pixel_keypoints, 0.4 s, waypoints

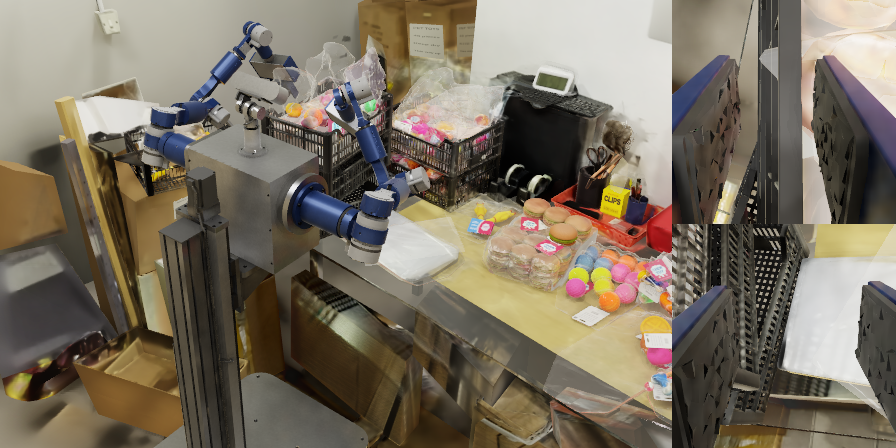R 75 -255 2504, 22 27 94, 75 56 -34, 37. L -153 -452 2876, 39 54 75, 81 20 -56, 23. Base. Camera 1595, 0 -84 -54

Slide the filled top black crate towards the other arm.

R517351500517365501533382499 L445283508464319509456317507
